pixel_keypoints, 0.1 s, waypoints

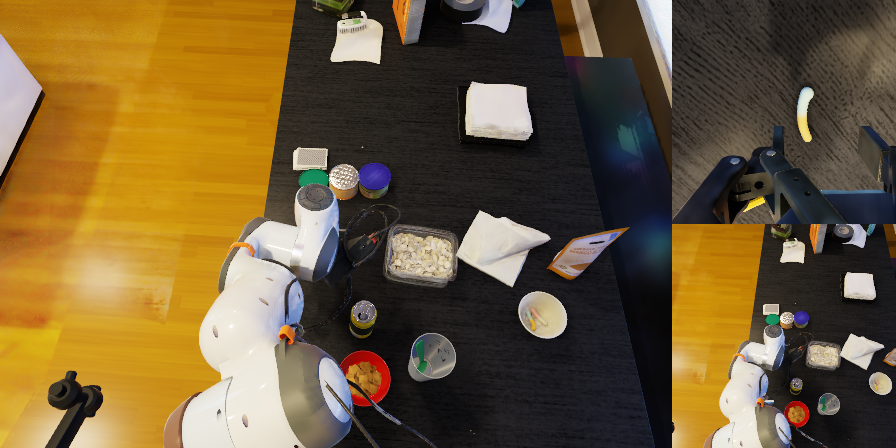R -39 110 1139, 0 47 88, -69 64 -34, 57. Camera 1137, 0 -45 -89

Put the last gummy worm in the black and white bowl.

R484541539493557533479580540
